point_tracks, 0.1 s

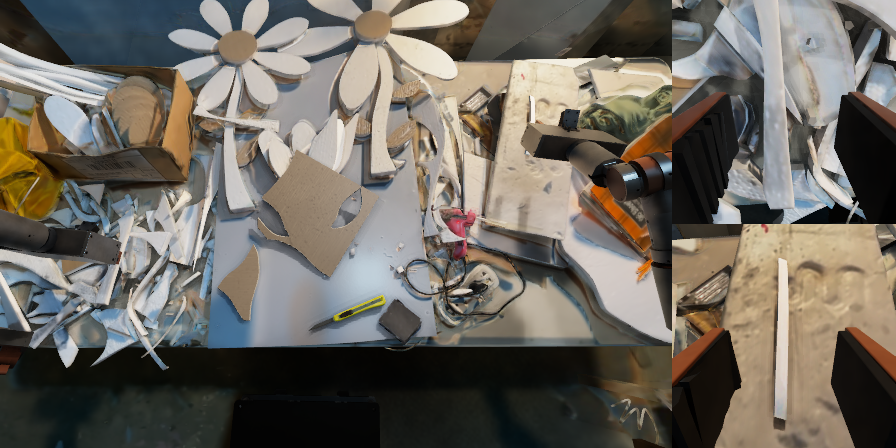R 465 -207 716, 17 -52 84, 98 15 -10, 40. L -478 65 675, -1 28 96, 99 10 -2, 42. Base. Camera 783, 1 -29 -96
0: (573.3, 146.8, 0.616)
1: (534.8, 127.3, 0.719)
2: (563.6, 130.7, 0.713)
10: (56.0, 242.9, 0.559)
11: (118.0, 257.3, 0.674)
12: (88.3, 254.3, 0.675)
base: (0.000, 0.000, 0.000)

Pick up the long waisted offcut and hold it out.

10: (51.5, 244.8, 0.560)
11: (114.2, 259.0, 0.675)
12: (84.5, 255.6, 0.676)
base: (0.000, 0.000, 0.002)
